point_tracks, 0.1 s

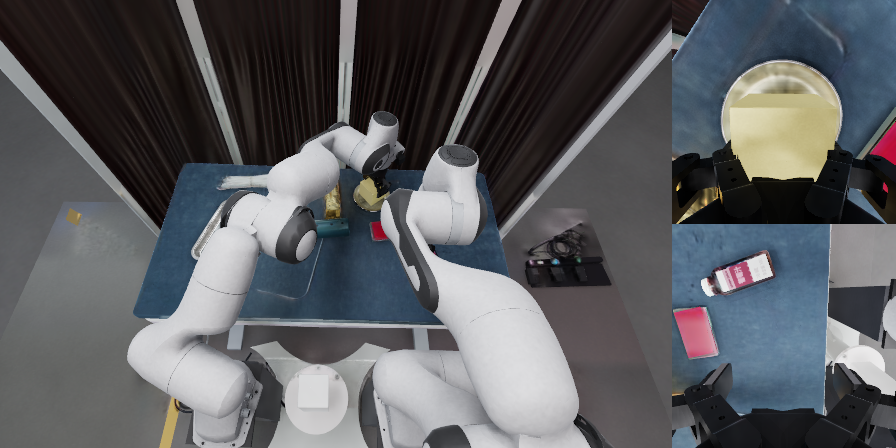R 209 49 922, -2 53 85, -5 85 -53, 85. L 129 -127 1278, -2 50 87, 61 70 -39, 57. Camera 1116, 1 -50 -87
0: (429.5, 217.8, 0.820)
1: (416.6, 225.8, 0.949)
2: (419.6, 261.9, 0.894)
10: (376.6, 166.4, 1.174)
11: (379.8, 195.3, 1.263)
12: (365.7, 180.9, 1.293)

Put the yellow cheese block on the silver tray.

10: (373.6, 159.0, 1.132)
11: (374.4, 186.5, 1.227)
12: (365.8, 178.0, 1.245)
